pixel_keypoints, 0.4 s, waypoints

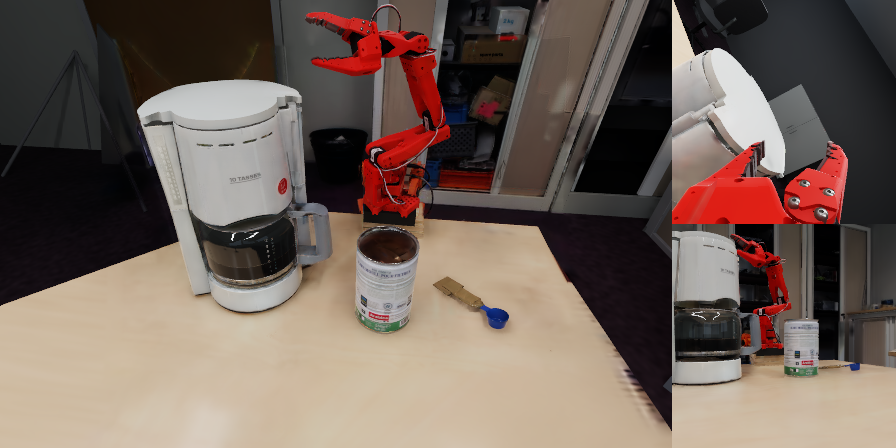R -28 -254 536, -94 23 -26, -21 -97 -13, 49. Camera 453, -2 -82 -57

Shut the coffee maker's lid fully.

done
